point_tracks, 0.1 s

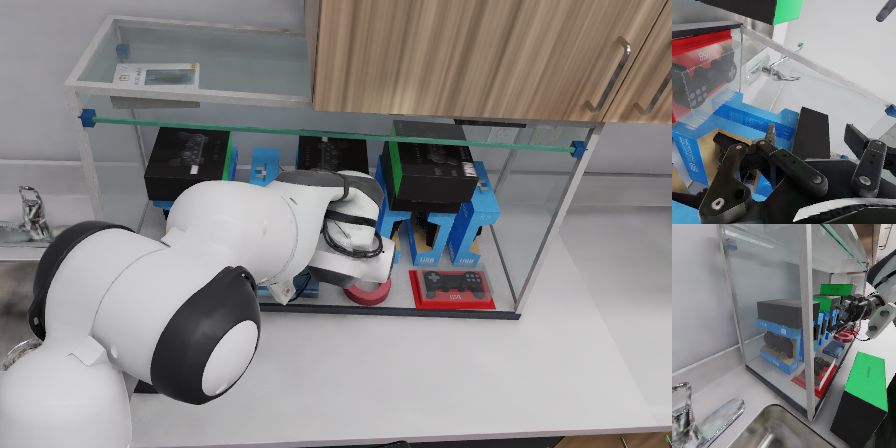R -230 -6 974, -95 -20 25, -12 -49 -86, 82. Camera 923, 10 -70 -71
0: (271.9, 234.0, 0.944)
1: (221.4, 233.8, 1.018)
2: (203.7, 206.4, 0.930)

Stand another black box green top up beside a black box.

0: (268.1, 229.3, 0.947)
1: (216.9, 227.1, 1.018)
2: (204.6, 193.3, 0.937)
